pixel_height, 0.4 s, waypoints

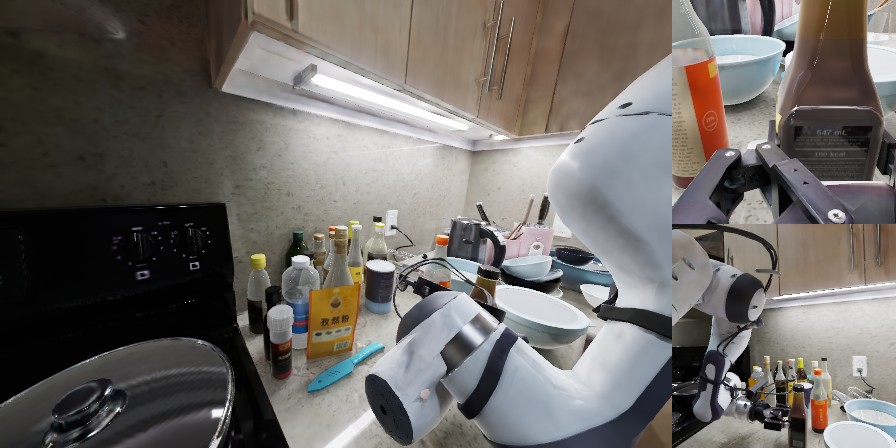R 320 299 412, 75 13 65, 65 2 -76, 64. Camera 393, 1 21 98, 100 -3 0

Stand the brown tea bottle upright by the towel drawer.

R473318098501495495461
